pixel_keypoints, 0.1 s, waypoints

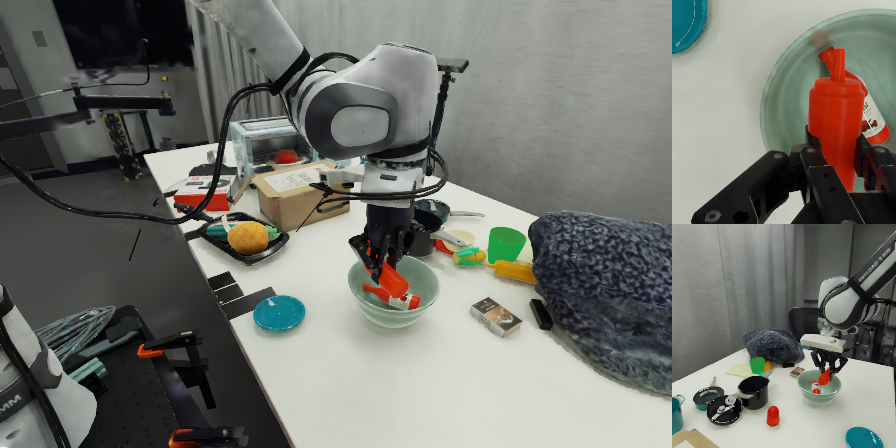R 83 86 558, -1 86 51, 88 -24 41, 26. Camera 470, 0 -87 -50

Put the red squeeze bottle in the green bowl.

R554482503543575511553570492
